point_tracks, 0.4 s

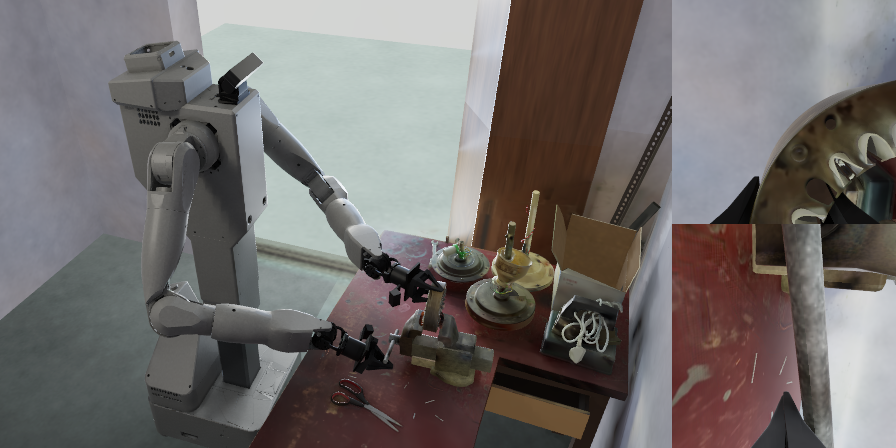R 155 411 1718, 90 42 6, 38 -72 -58, 0. L 286 197 1654, 79 36 -50, -1 82 57, 34. Base. Camera 1365, 0 -83 -56
0: (351.9, 348.4, 1.712)
1: (387.7, 367.4, 1.724)
2: (390.7, 363.4, 1.713)
10: (402.1, 277.0, 1.714)
11: (437.2, 301.7, 1.669)
12: (439.4, 287.0, 1.638)
base: (0.000, 0.000, 0.000)

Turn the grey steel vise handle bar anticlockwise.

0: (350.9, 340.2, 1.717)
1: (390.7, 352.5, 1.713)
2: (392.0, 347.7, 1.702)
10: (401.8, 277.0, 1.713)
11: (437.6, 296.7, 1.658)
12: (438.4, 291.3, 1.646)
